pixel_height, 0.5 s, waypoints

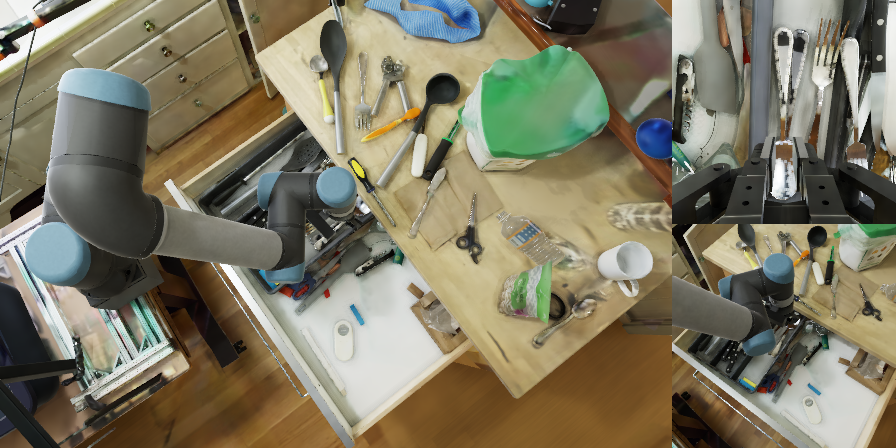R 11 1220 282, 3 100 4, -68 -1 73, 14. Camera 1410, 0 98 21, 100 0 0

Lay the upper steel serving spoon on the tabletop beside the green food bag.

R344221069500501499500
